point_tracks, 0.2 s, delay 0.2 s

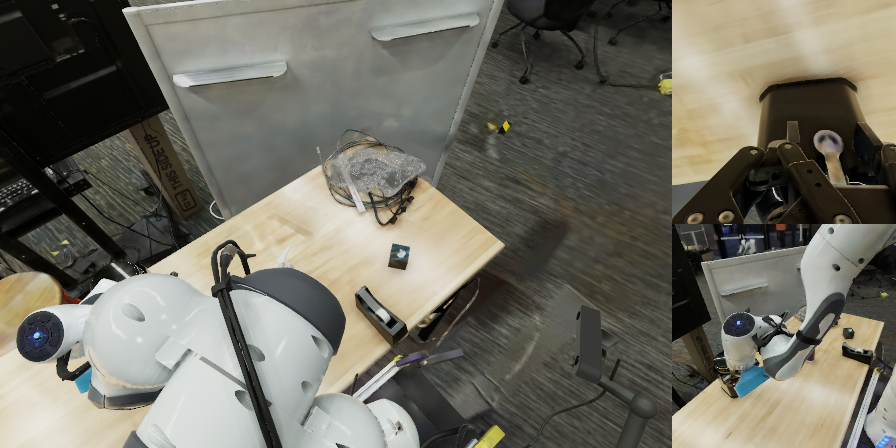R -465 228 844, -14 21 97, -92 32 -20, 42. Camera 946, 0 -54 -84
0: (109.7, 326.3, 0.728)
1: (147.5, 318.1, 0.851)
2: (119.4, 328.3, 0.838)

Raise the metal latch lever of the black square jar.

0: (110.7, 323.1, 0.744)
1: (147.6, 315.7, 0.866)
2: (120.1, 325.6, 0.854)
